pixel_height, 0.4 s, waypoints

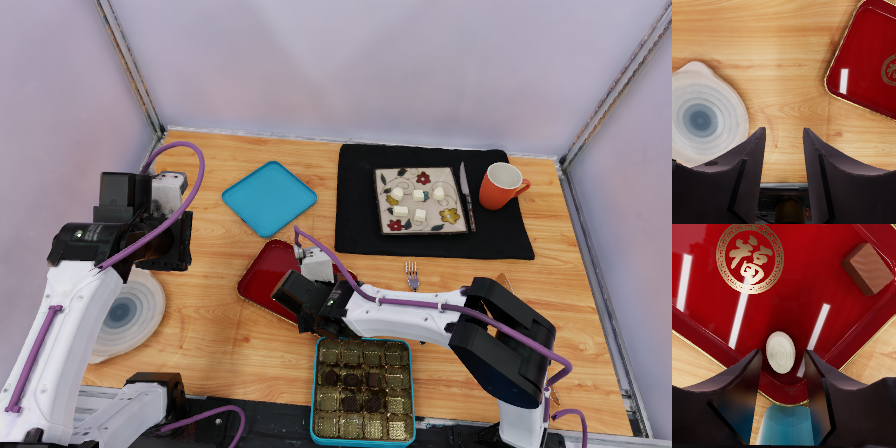R -16 820 332, -13 82 56, 97 0 23, 41. L -267 654 372, 5 81 58, 100 0 -8, 34. Camera 847, 2 83 56, 100 -3 0

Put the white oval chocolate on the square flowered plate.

R318315021499500500501 L178256193500500500499
